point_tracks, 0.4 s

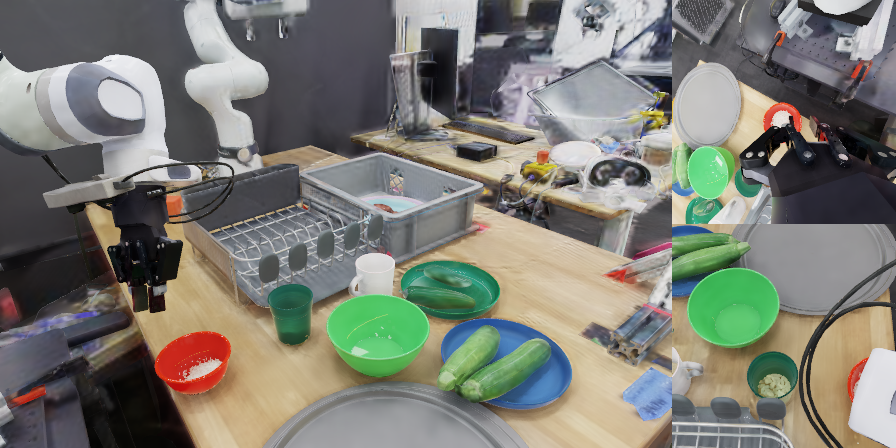R -272 116 632, 9 100 -1, -86 8 50, 30. Camera 493, -5 -91 -42
0: (141.0, 221.3, 0.632)
1: (159.5, 304.0, 0.619)
2: (136.9, 303.6, 0.644)

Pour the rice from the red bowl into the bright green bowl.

0: (148.1, 237.3, 0.658)
1: (166.9, 316.7, 0.637)
2: (144.0, 317.9, 0.661)
